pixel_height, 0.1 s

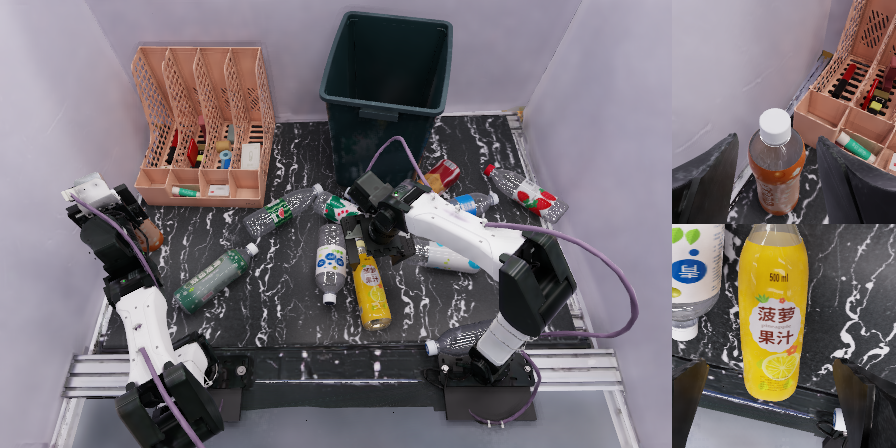R 70 834 399, -17 97 17, 97 13 22, 87. L -476 691 467, -52 1 85, 85 0 52, 55. Camera 954, -1 86 51, 100 2 0

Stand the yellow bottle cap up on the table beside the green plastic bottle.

R375266107494501497501 L110201263500500500501
